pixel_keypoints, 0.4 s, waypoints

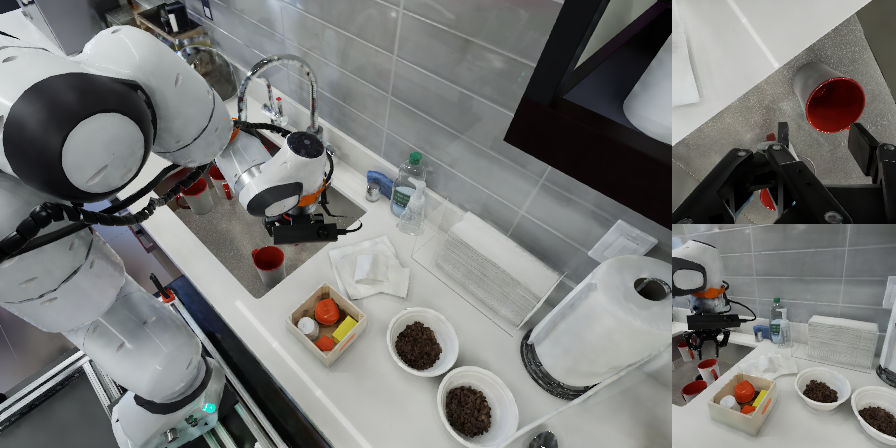R -110 37 970, -16 53 83, -98 3 -21, 50. Camera 1047, 0 -61 -79

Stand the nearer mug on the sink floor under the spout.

R454499609457520607439538596
